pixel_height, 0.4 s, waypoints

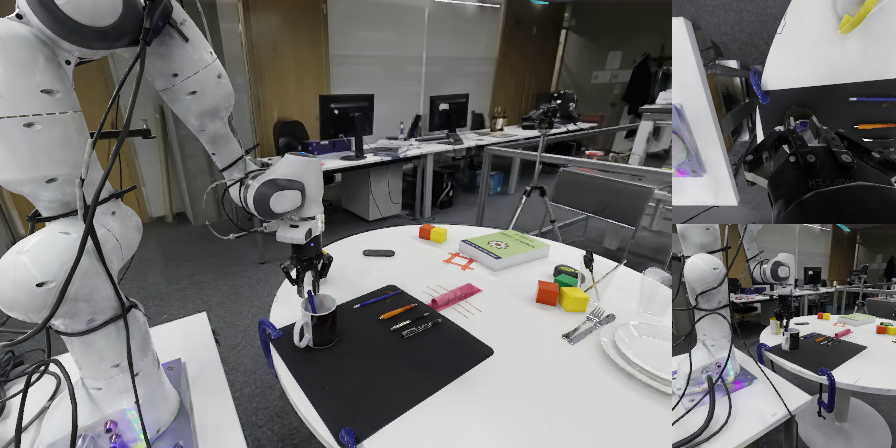R -84 463 726, -3 100 0, 90 2 44, 30. Camera 578, -1 36 93, 100 3 0

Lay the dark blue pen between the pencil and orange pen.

R309292114499501497470
